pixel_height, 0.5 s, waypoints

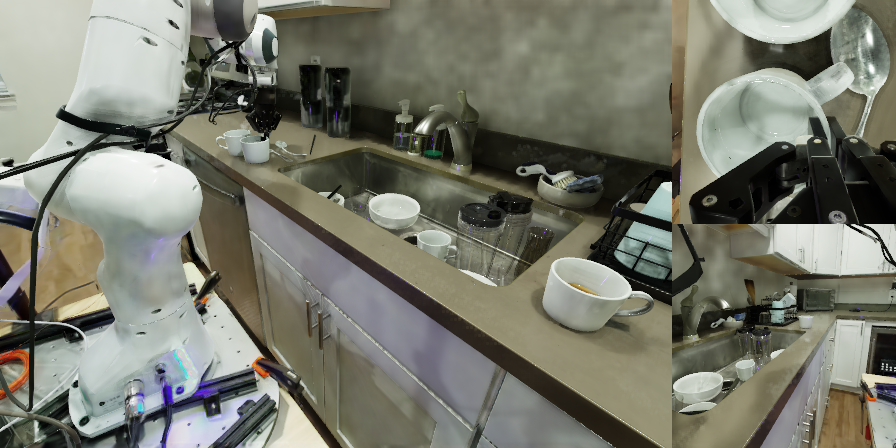R -235 290 1062, -7 99 -9, 63 12 77, 8. Camera 349, 0 50 87, 100 0 0

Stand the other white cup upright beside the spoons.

R264142056499500501493
